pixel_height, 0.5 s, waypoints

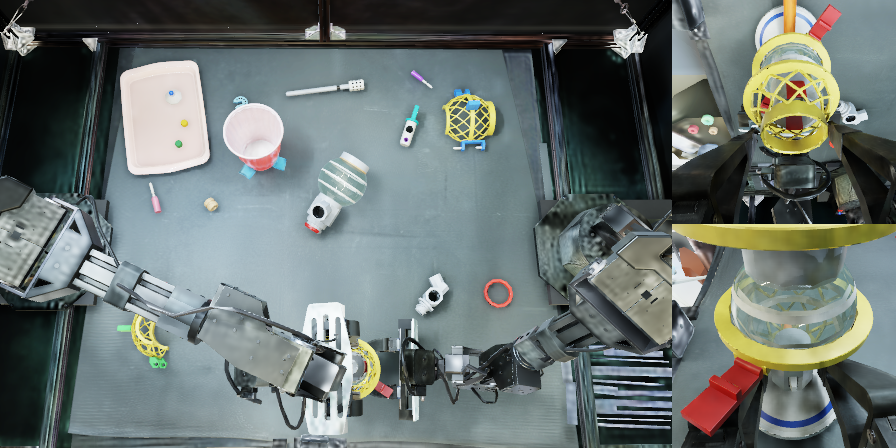R 31 897 13, -97 26 3, 3 0 100, 32. L 29 759 11, 26 97 0, -3 1 100, 51. Camera 934, 1 96 27, 100 -1 0

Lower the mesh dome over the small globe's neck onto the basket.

R351368036500500500468 L353366169500500498495
